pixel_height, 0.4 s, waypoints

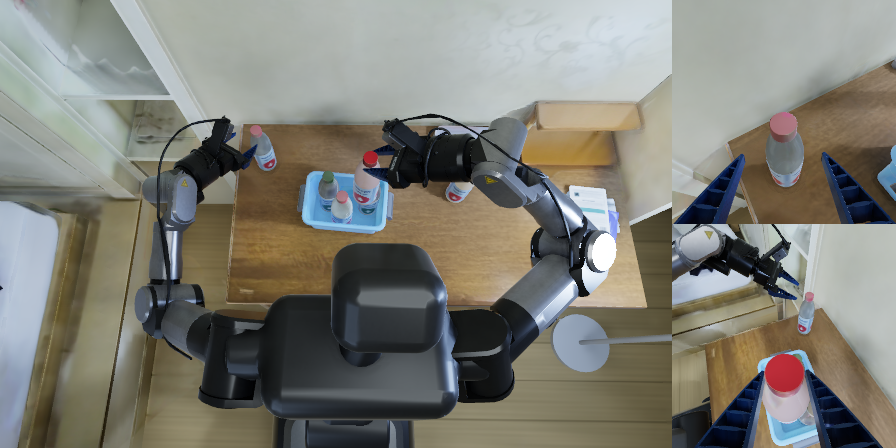R 75 816 402, -74 62 27, 35 1 94, 38. L -261 1029 569, 44 49 75, 86 0 -51, 69. Camera 1261, 0 95 30, 100 0 0

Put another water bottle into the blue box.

R370175384500501500462 L253136209500500500488
